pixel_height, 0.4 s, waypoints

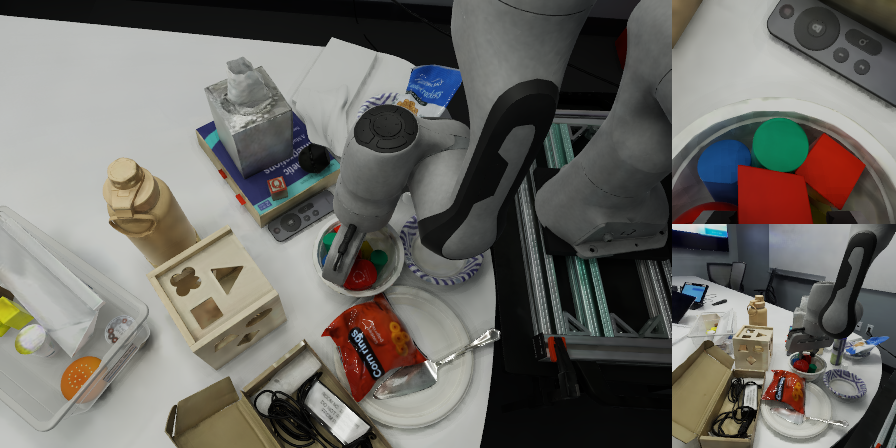R 33 695 323, -10 99 -3, 38 7 92, 41. Camera 777, 1 89 45, 100 -1 0

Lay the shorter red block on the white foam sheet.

R349242078499500501496
